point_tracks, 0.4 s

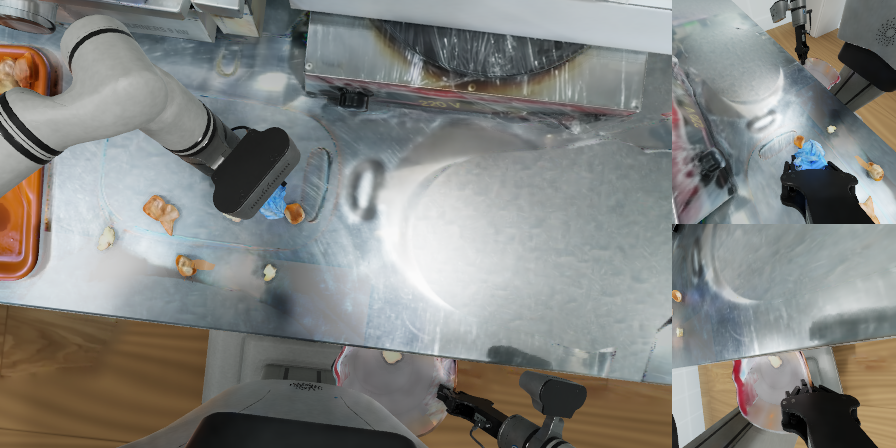R 181 275 884, -50 -17 85, 81 25 53, 4. L -94 -46 732, 26 24 93, -67 74 0, 37. Camera 808, 4 2 -100
0: (501.6, 427.0, 0.782)
1: (440.7, 390.8, 0.877)
2: (451.0, 392.0, 0.890)
10: (227.1, 159.6, 0.620)
11: (252.9, 206.1, 0.732)
12: (280.9, 174.9, 0.732)

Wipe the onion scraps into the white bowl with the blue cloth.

0: (501.4, 427.0, 0.782)
1: (441.5, 390.8, 0.878)
2: (450.0, 391.9, 0.889)
10: (211.3, 147.2, 0.619)
11: (249.6, 185.9, 0.731)
12: (259.2, 174.8, 0.731)
